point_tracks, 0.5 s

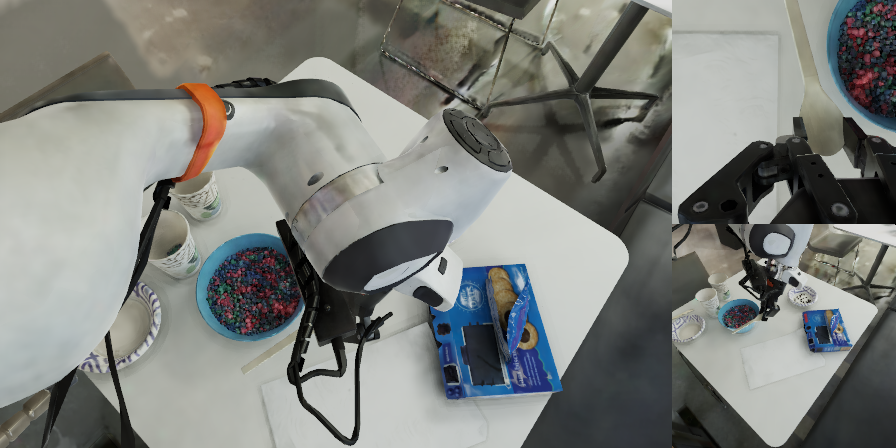R -14 126 589, -37 56 74, -34 -82 46, 33. Camera 702, 0 -46 -89
0: (362.3, 274.3, 0.500)
1: (332.4, 334.5, 0.577)
2: (319.4, 298.7, 0.601)

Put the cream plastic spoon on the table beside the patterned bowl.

0: (287.9, 331.1, 0.466)
1: (260.3, 358.7, 0.560)
2: (261.5, 343.0, 0.570)
